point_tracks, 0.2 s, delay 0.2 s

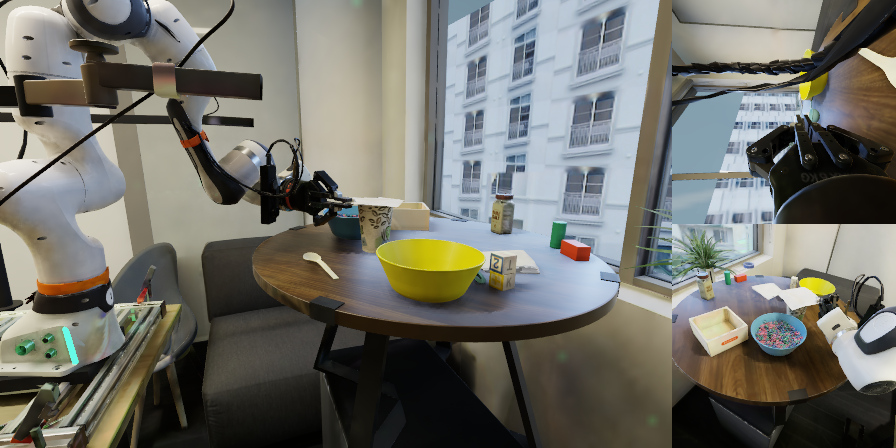R 20 -46 782, 78 16 -61, -2 97 23, 9. Camera 243, -1 -98 -22
0: (305.4, 196.5, 0.855)
1: (345.5, 196.1, 0.779)
2: (345.1, 209.3, 0.785)

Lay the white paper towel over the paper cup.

0: (305.4, 196.6, 0.855)
1: (345.7, 190.1, 0.776)
2: (345.0, 215.6, 0.788)
